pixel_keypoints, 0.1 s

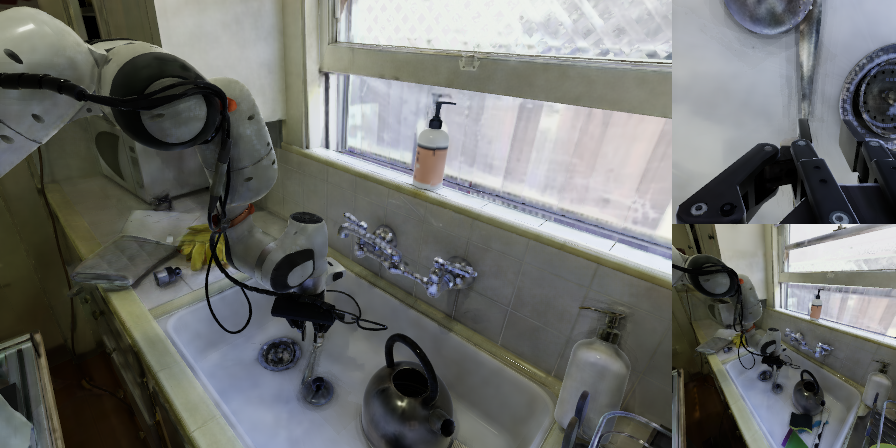R -66 285 925, -2 87 49, -98 -10 15, 27. Camera 575, 2 -89 -46

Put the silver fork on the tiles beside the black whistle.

R477631534488685530468680531
